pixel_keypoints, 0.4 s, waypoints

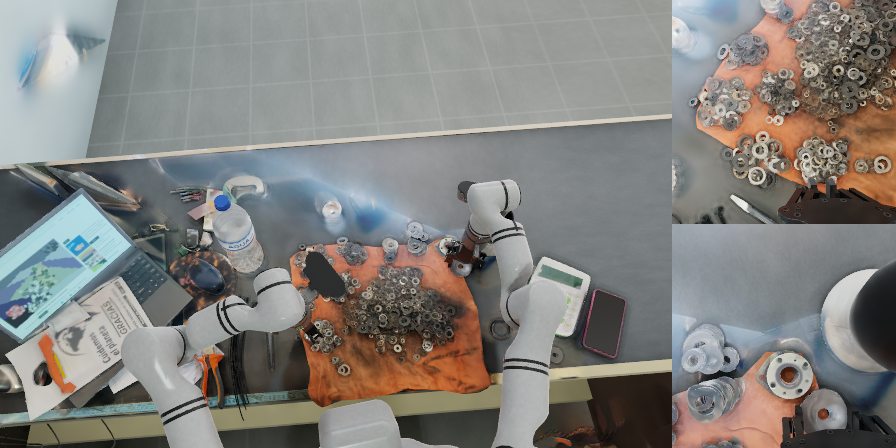R 308 100 1205, 2 47 88, 97 21 -13, 51. L -57 221 1063, 10 34 94, 60 73 -33, 15. Camera 1128, -2 -47 -88

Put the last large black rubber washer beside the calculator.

R638524485614553486640562486 L465639500479664499468641501
